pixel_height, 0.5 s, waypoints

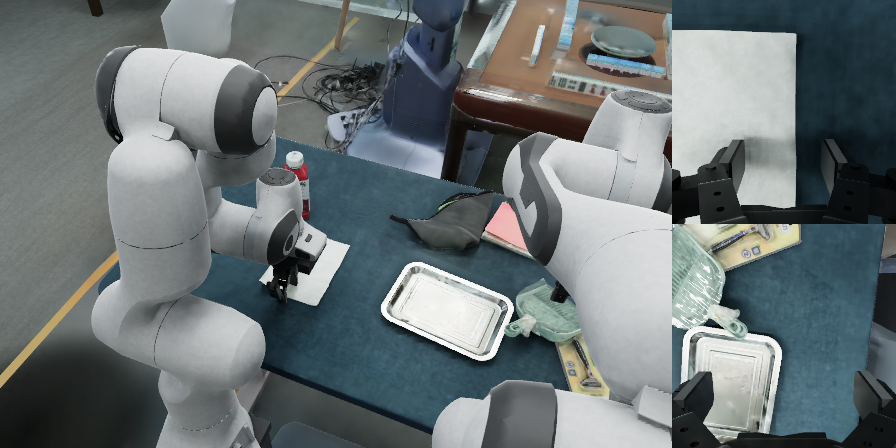R 360 689 571, 0 100 1, -35 1 -94, 85. L -108 988 783, 0 100 -1, -38 -1 -93, 48. Camera 1012, 0 71 71, 100 0 0

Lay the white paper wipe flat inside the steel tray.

L288289023500499500501
